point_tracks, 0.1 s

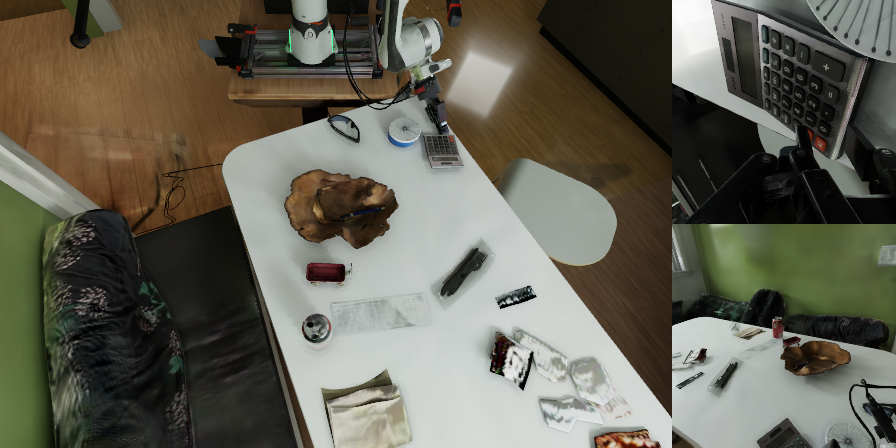R 350 -307 1108, 42 88 23, -1 -25 97, 34. Camera 878, 0 -45 -89
0: (429.8, 94.8, 1.080)
1: (445.7, 130.0, 1.082)
2: (440.5, 130.3, 1.134)

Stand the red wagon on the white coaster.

0: (427.7, 92.6, 1.084)
1: (443.4, 127.7, 1.085)
2: (438.4, 128.2, 1.136)
